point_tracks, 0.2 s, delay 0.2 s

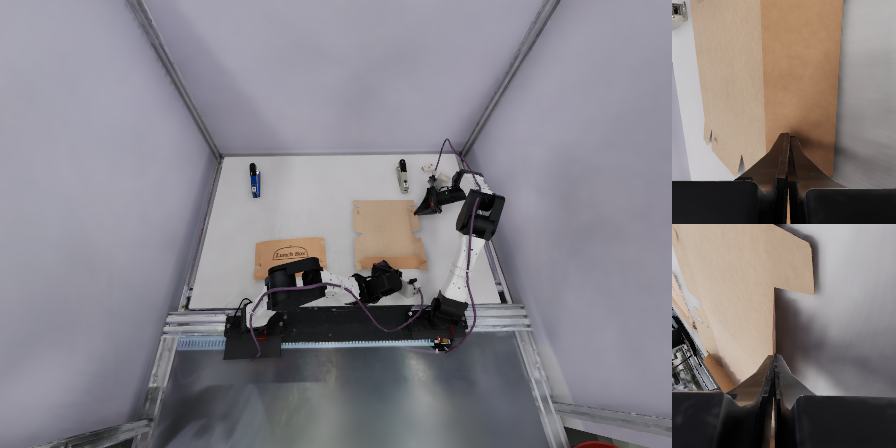R 334 -50 1087, -79 20 58, 60 39 69, 1. L 181 146 968, 55 -34 76, 2 92 40, 0. Camera 951, 0 -49 -87
0: (447.0, 205.0, 1.018)
1: (415.9, 210.8, 1.080)
2: (417.9, 213.0, 1.094)
10: (370.6, 280.2, 0.876)
11: (385.0, 266.0, 0.972)
12: (385.3, 261.3, 0.964)

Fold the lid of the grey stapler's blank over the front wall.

0: (447.1, 205.0, 1.017)
1: (416.0, 210.8, 1.080)
2: (417.9, 212.9, 1.094)
10: (370.4, 281.4, 0.898)
11: (384.6, 268.3, 0.995)
12: (385.0, 263.7, 0.987)
